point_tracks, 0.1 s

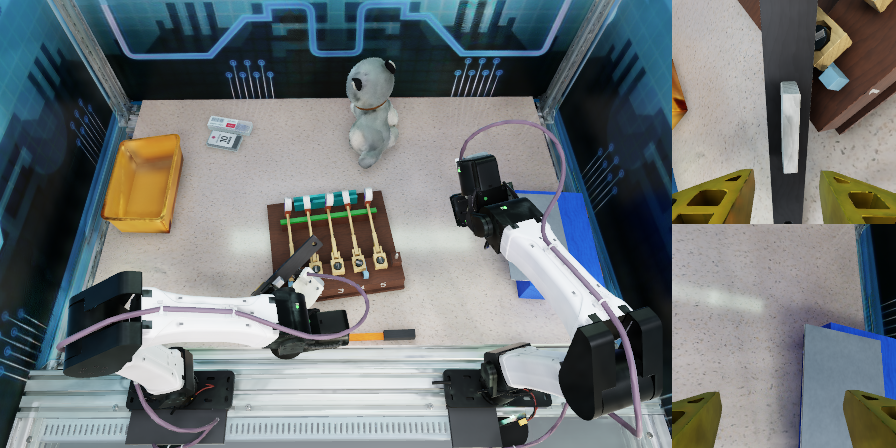R 296 -45 931, 29 -20 94, 91 -23 -34, 61. L -125 146 899, -26 -20 95, 67 67 32, 31. Camera 956, 0 -50 -87
0: (484.0, 211.7, 0.818)
1: (463.4, 206.3, 0.944)
2: (504.7, 196.3, 0.917)
10: (280.5, 324.6, 0.785)
11: (280.7, 307.8, 0.907)
12: (261.8, 291.5, 0.890)

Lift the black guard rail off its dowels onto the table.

0: (484.0, 211.6, 0.818)
1: (463.6, 206.1, 0.944)
2: (504.4, 196.3, 0.917)
10: (282.0, 325.6, 0.790)
11: (282.1, 305.3, 0.911)
12: (262.8, 289.4, 0.892)
